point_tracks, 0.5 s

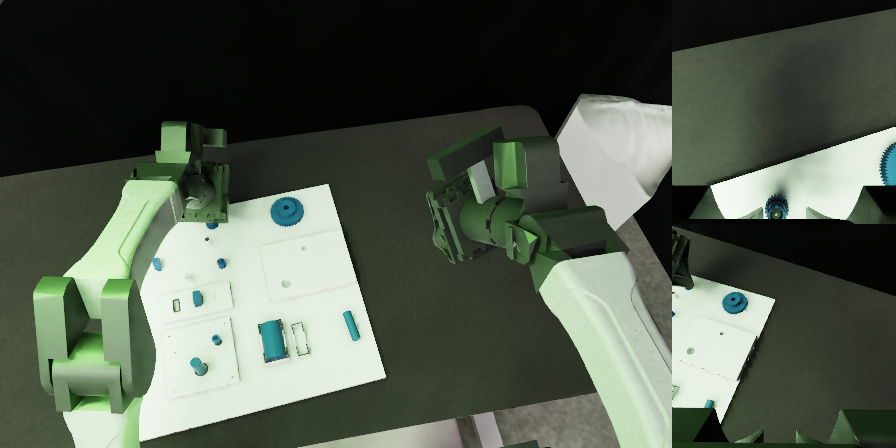R 156 19 717, -38 -13 92, 84 -46 29, 28. L -222 -9 926, 4 0 100, 100 4 -4, 37. Camera 827, 0 -51 -86
0: (506.6, 253.2, 0.608)
1: (434.2, 245.7, 0.710)
2: (461.1, 229.7, 0.724)
10: (191.6, 218.4, 0.806)
11: (228.5, 219.6, 0.924)
12: (197.2, 218.5, 0.927)

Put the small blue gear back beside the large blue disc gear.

0: (506.5, 253.3, 0.608)
1: (434.1, 245.8, 0.711)
2: (461.1, 229.8, 0.724)
10: (190.2, 217.2, 0.810)
11: (226.7, 218.9, 0.929)
12: (195.7, 218.1, 0.931)
